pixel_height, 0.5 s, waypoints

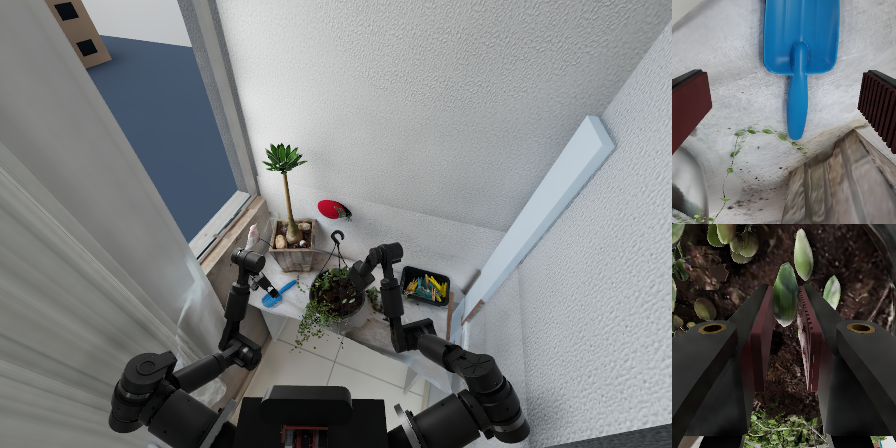R 71 1109 635, -19 97 18, 58 26 -77, 14. L -289 1144 659, 13 97 19, -69 -5 72, 83. Camera 1254, 0 73 68, 100 -1 0

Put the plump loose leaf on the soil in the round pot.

R345292113503494501501 L272290110500500500502
